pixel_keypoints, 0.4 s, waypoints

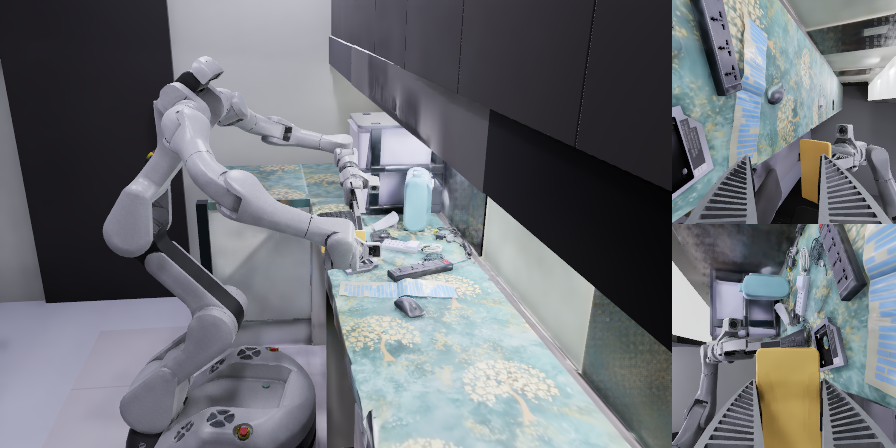R 46 56 1827, 9 -9 99, 0 100 9, 66. L 84 -15 2002, 13 70 -70, 6 -71 -70, 75. Camera 854, 0 -94 -34

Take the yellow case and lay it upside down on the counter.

R510536486505523491511557483 L528453515535486525536504528
